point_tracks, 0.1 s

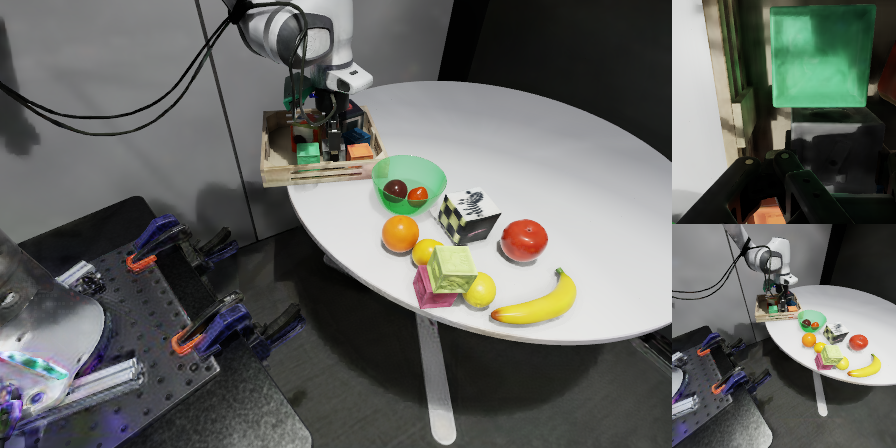R -6 -178 816, 2 72 69, -7 -69 72, 51. Camera 493, 0 -70 -71
0: (332.2, 104.8, 0.733)
1: (334.5, 159.8, 0.790)
2: (332.6, 144.7, 0.841)

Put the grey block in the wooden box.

0: (332.8, 106.1, 0.735)
1: (333.6, 155.8, 0.810)
2: (332.7, 148.9, 0.831)
